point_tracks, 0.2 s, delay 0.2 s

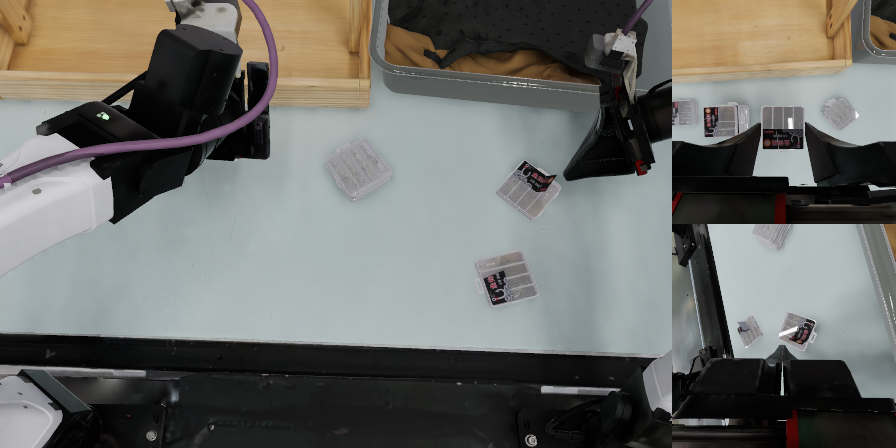R 300 -71 698, -81 24 54, 30 -62 72, 0. L -124 -119 656, 9 -45 89, 99 8 -7, 66. Camera 708, -1 -36 -93
0: (682.2, 137.5, 0.633)
1: (573.4, 172.3, 0.691)
2: (573.3, 163.6, 0.705)
10: (199.6, 157.8, 0.549)
11: (267.2, 125.9, 0.653)
12: (195.9, 121.3, 0.659)

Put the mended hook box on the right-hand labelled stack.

0: (682.1, 137.6, 0.633)
1: (573.4, 172.5, 0.691)
2: (573.3, 163.8, 0.705)
10: (132.7, 149.3, 0.545)
11: (208.7, 113.8, 0.645)
12: (149.2, 109.4, 0.652)
